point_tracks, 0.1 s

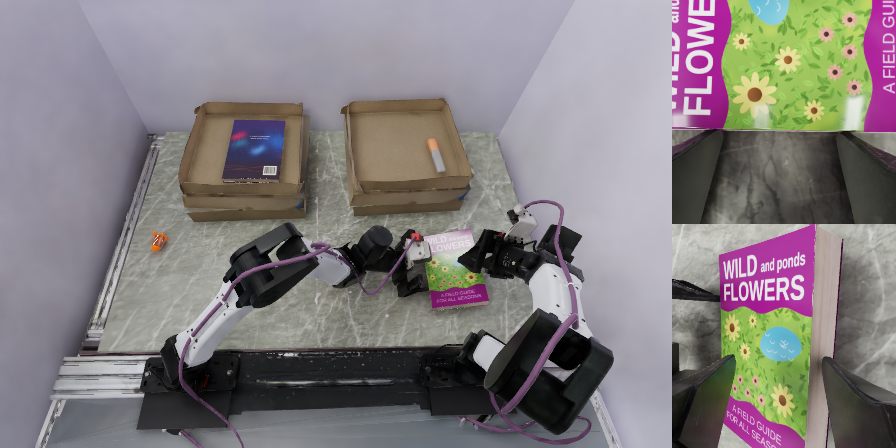R 335 86 855, -35 -25 90, 91 16 39, 65. L 224 122 913, 96 13 27, 3 86 -52, 87. Camera 858, 2 -52 -86
0: (514.2, 278.8, 0.747)
1: (460.8, 257.5, 0.838)
2: (487.3, 261.7, 0.872)
10: (379.8, 266.8, 0.881)
11: (425.9, 290.9, 0.885)
12: (419.4, 252.6, 0.940)

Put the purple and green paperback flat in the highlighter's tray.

0: (503.6, 278.1, 0.719)
1: (449.8, 260.6, 0.816)
2: (478.4, 265.4, 0.845)
10: (379.7, 268.8, 0.883)
11: (425.4, 293.6, 0.887)
12: (419.3, 255.2, 0.943)
